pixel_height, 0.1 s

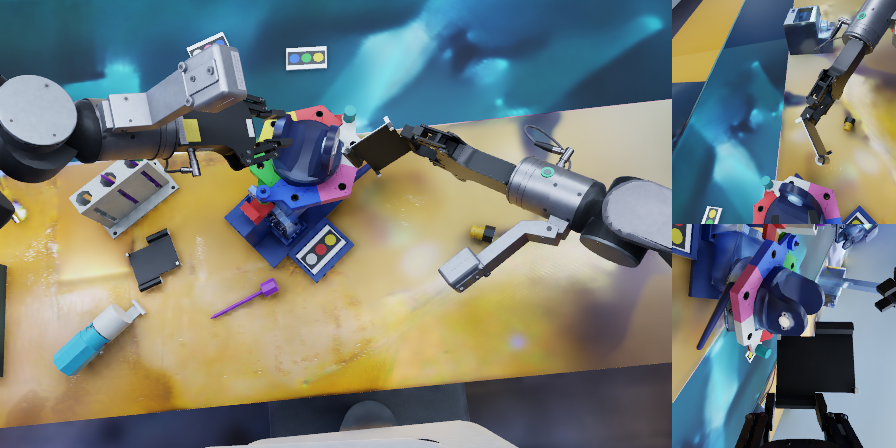R 69 629 268, -74 40 55, -39 -91 14, 37. L -103 571 264, 68 67 29, 21 21 -96, 28. Camera 854, -6 97 25, 100 6 0

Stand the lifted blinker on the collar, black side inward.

R408128240511504504463 L287101308503503500501
